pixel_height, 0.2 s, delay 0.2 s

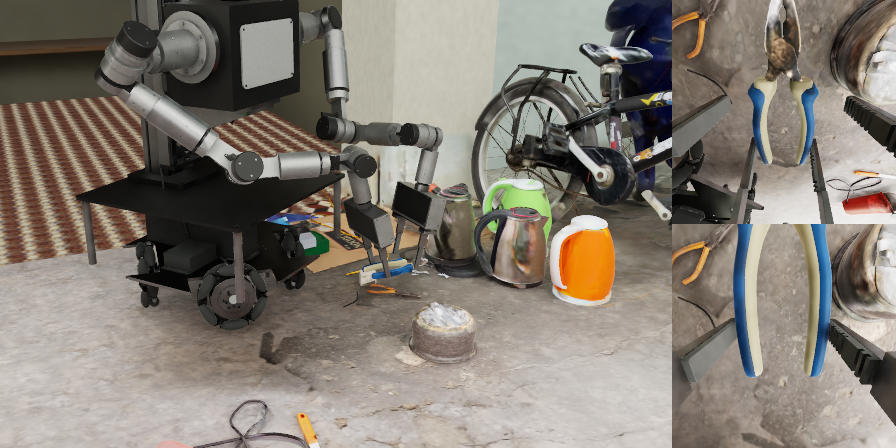R 110 759 1761, 23 97 11, 45 -1 -89, 67. L 178 739 1793, -19 98 -10, 46 0 -89, 92. Base. Camera 919, 0 34 94, 100 0 0

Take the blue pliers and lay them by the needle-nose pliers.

R380268160500500500460 L406261166500500500500 B500500500
